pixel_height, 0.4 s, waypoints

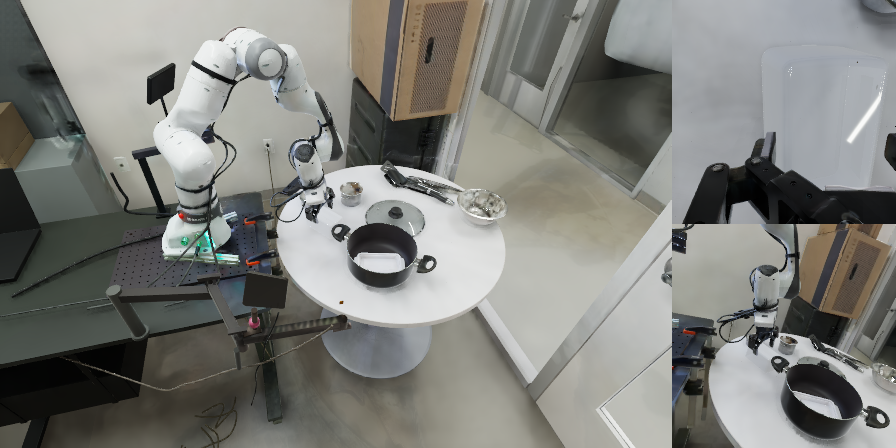R -48 964 1120, 16 97 20, 63 -26 73, 81. Camera 1022, 0 67 74, 100 0 0

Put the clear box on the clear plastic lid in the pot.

R325217048488499508501
